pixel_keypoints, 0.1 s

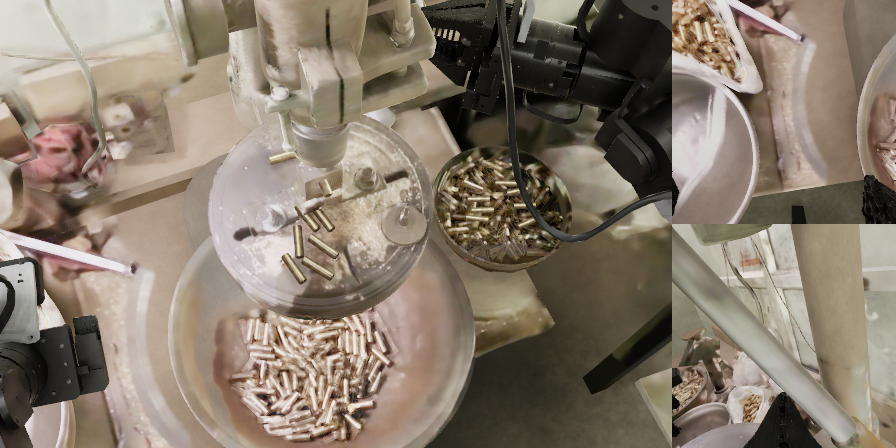R 58 -167 644, -96 -26 11, 27 -73 62, 0. L -288 125 749, -12 -5 99, 98 -18 11, 94. Camera 1042, 0 -43 -90

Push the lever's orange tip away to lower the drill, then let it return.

R708251509567210514572191514 L170737500
